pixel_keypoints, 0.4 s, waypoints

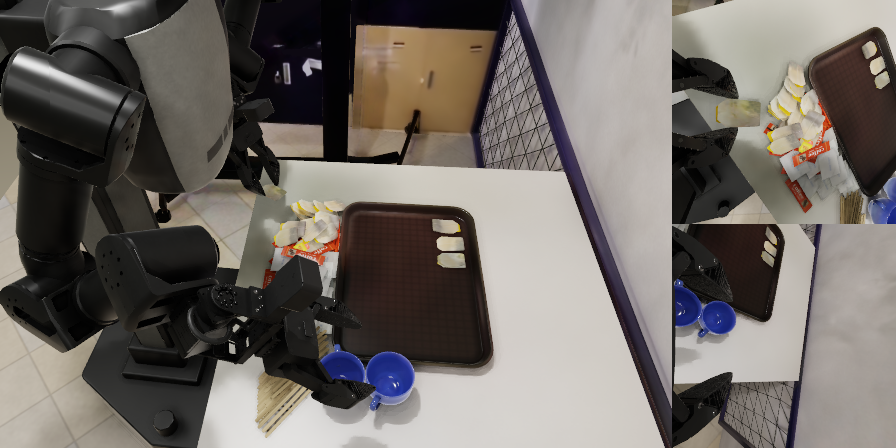R 49 189 710, 79 31 53, 16 73 -66, 92. L -158 -86 1179, 39 80 46, -58 60 -55, 40. Camera 886, 0 -67 -74

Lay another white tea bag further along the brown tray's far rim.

L466409436486485445495463445
